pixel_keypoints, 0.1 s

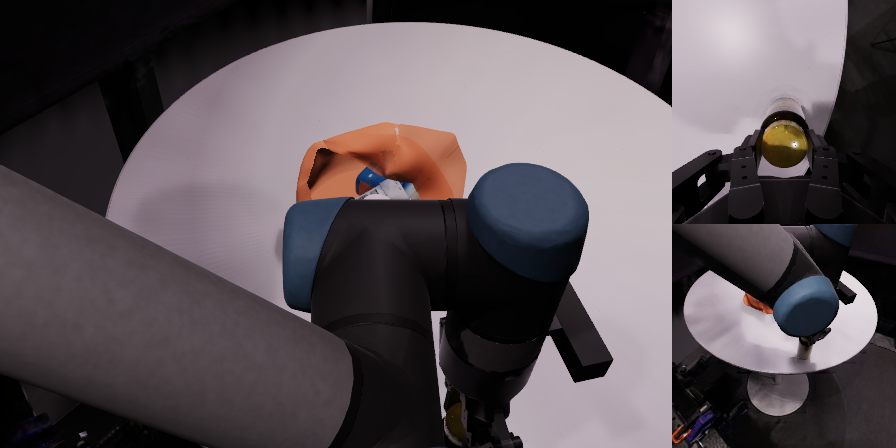R 121 185 668, -1 67 75, 23 73 -65, 38. Camera 727, 0 -67 -75

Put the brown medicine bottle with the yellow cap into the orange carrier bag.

R656664460629759448639787484
